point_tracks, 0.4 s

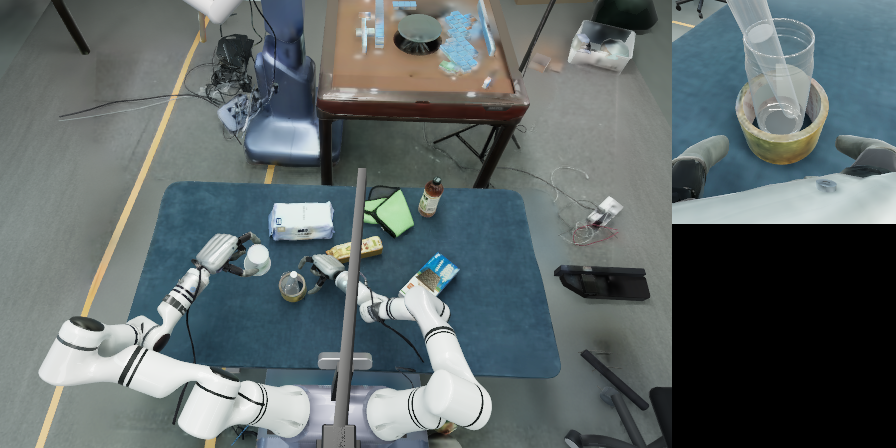R -101 188 1373, -75 55 36, -36 -81 47, 88, tips -6 76 141, -10 152 145, -19 82 91, -37 86 78, -52 84 64. L -221 91 1086, 75 24 62, 3 -94 33, 60, tips -34 84 131, -33 133 157, -7 83 92, 3 93 75, 22 93 73. Camera 1331, 0 -51 -86
0: (332.9, 261.1, 1.329)
1: (311.7, 293.1, 1.348)
2: (301.5, 265.5, 1.398)
3: (-0.006, 0.076, 0.141)
4: (-0.010, 0.152, 0.145)
5: (-0.019, 0.082, 0.091)
6: (-0.037, 0.086, 0.078)
7: (-0.052, 0.084, 0.064)
10: (212.9, 248.7, 1.012)
11: (255.9, 243.7, 1.100)
12: (253.0, 272.2, 1.073)
13: (-0.034, 0.084, 0.131)
14: (-0.033, 0.133, 0.157)
15: (-0.007, 0.083, 0.092)
16: (0.003, 0.093, 0.075)
17: (0.022, 0.093, 0.073)

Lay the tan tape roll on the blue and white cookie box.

0: (332.1, 262.1, 1.333)
1: (311.3, 294.8, 1.350)
2: (300.6, 265.8, 1.403)
10: (212.8, 248.8, 1.012)
11: (255.8, 244.2, 1.099)
12: (253.0, 271.8, 1.073)
13: (-0.034, 0.083, 0.131)
